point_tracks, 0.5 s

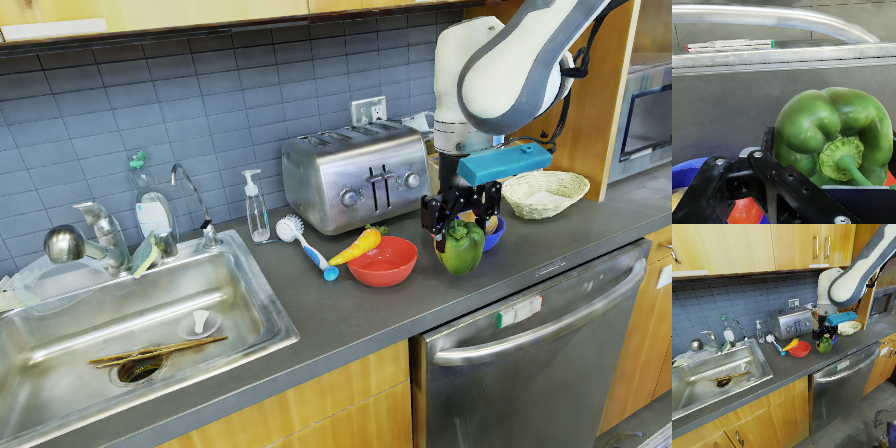R 216 34 691, 11 90 42, -93 24 -29, 75. Camera 423, -11 -90 -42
0: (462.3, 177.7, 0.641)
1: (483.0, 236.5, 0.705)
2: (437.2, 250.6, 0.677)

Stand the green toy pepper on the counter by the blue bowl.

0: (459.8, 189.8, 0.654)
1: (471.3, 249.3, 0.712)
2: (445.0, 257.6, 0.697)
